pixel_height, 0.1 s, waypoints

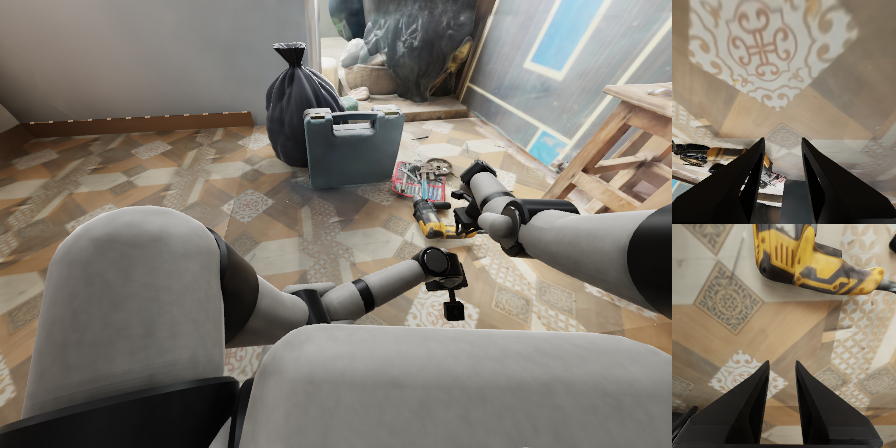R 422 573 501, 0 100 3, 99 0 15, 28. L 292 609 337, 10 94 32, -99 11 -1, 40. Base. Camera 733, 0 73 69, 100 0 0

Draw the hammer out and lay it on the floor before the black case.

R463232160500500499499 L435282124501501499499 B515504496
